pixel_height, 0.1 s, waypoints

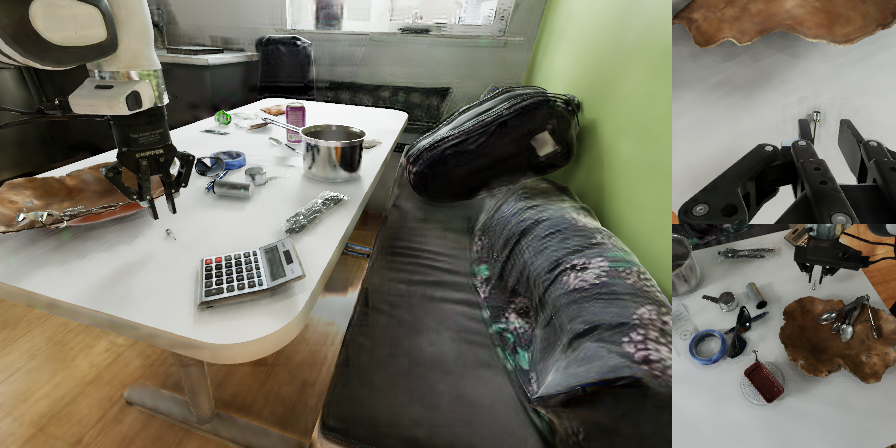R -285 269 494, 0 100 0, 71 0 70, 27. Camera 319, 2 50 86, 100 -4 0

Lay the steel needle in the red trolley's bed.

R165219032500500500501
